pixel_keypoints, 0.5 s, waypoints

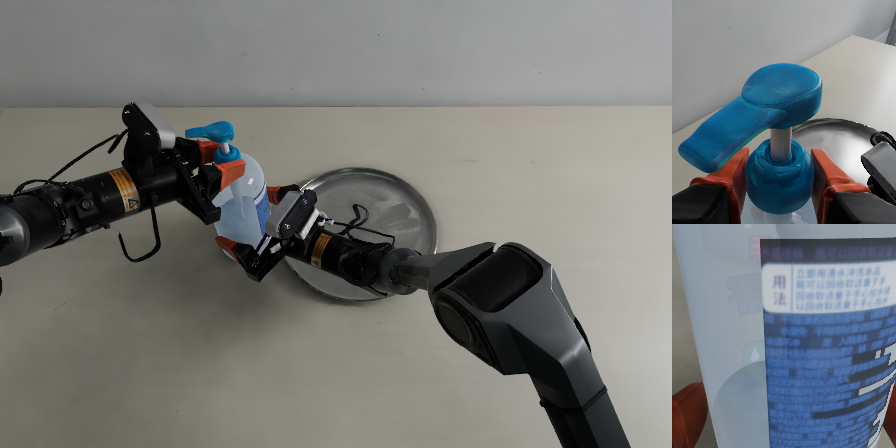R -139 -10 783, -87 -33 36, 48 -73 48, 99. L -145 -86 677, 74 -34 58, 63 65 -43, 37. Camera 727, 0 -54 -84

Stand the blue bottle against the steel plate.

R476530501399510520421469483 L305444500396411512388398488
